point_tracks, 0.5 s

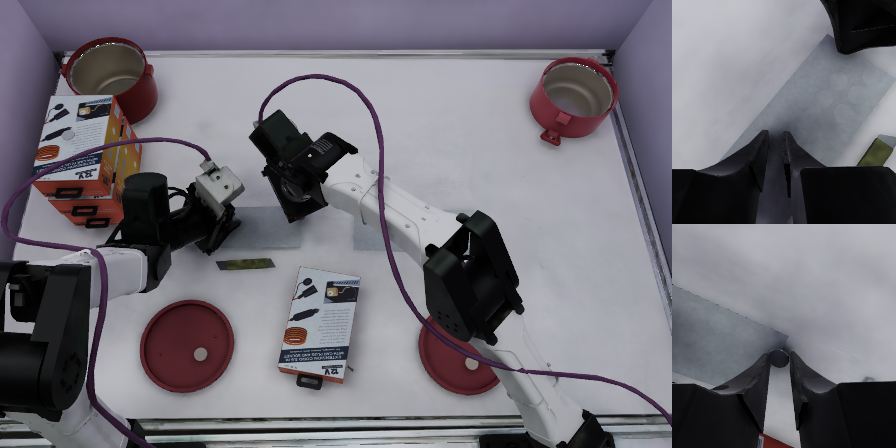R -65 -26 926, -21 6 98, 88 -42 22, 18. L -180 -10 916, 62 -32 72, 67 70 -26, 16. Camera 854, 2 -42 -91
0: (310.7, 202.9, 0.809)
1: (289.6, 213.9, 0.922)
2: (308.9, 204.9, 0.930)
10: (175.6, 242.4, 0.830)
11: (239.4, 225.6, 0.912)
12: (226.7, 211.2, 0.921)

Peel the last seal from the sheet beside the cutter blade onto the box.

0: (308.4, 197.2, 0.788)
1: (286.0, 206.1, 0.900)
2: (302.3, 198.5, 0.907)
10: (177.5, 248.0, 0.833)
11: (240.8, 233.3, 0.917)
12: (228.8, 219.8, 0.927)
